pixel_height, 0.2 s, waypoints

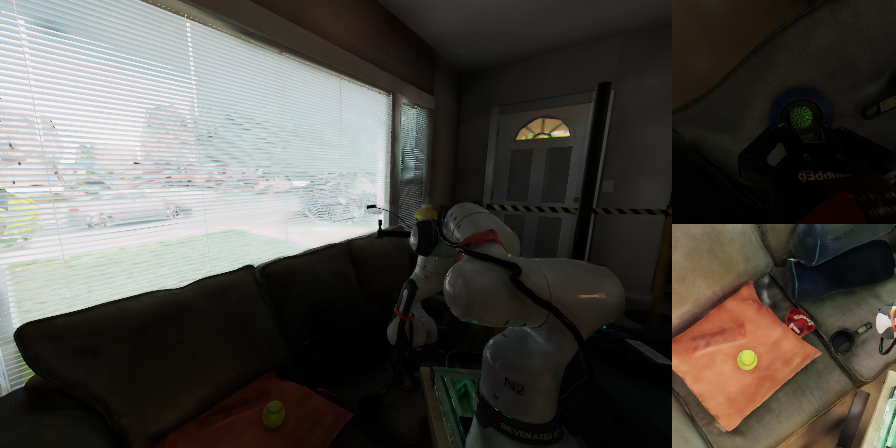R 276 807 974, 0 100 0, -95 0 -30, 40. Camera 833, 0 17 99, 100 1 0

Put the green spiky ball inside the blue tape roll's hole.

R406374052500500500499
